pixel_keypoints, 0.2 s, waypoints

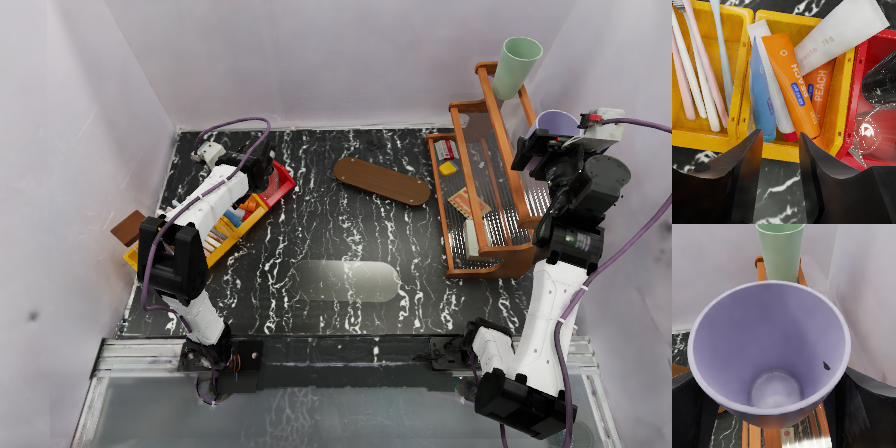R 394 -157 700, 11 -87 49, 99 11 -4, 72. L -278 -80 972, -66 -4 75, 49 -77 40, 26. Camera 947, -2 -50 -86

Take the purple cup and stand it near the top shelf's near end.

R723470531704396537731403533 L413458514392449506381473500
